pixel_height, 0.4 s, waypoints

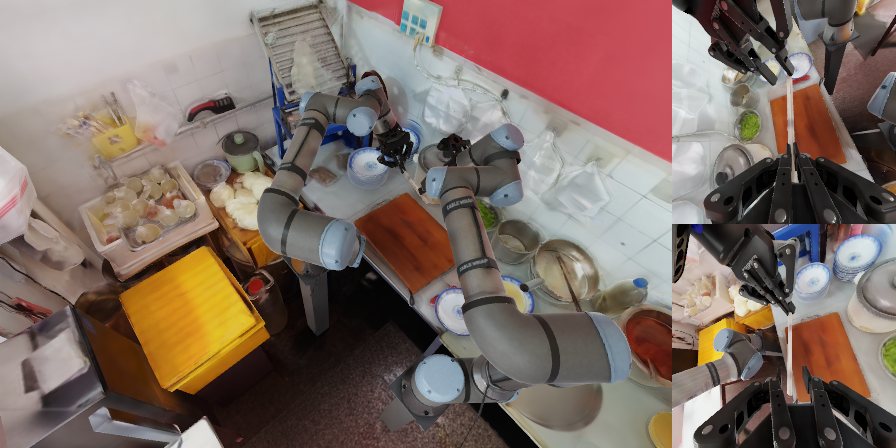R 287 827 713, -43 88 21, 86 34 38, 36. L 228 847 824, 44 87 -24, -87 34 -36, 7. Camera 1207, 0 82 57, 100 0 0

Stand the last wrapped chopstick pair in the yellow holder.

R453190449500500500499 L379146397510495511493
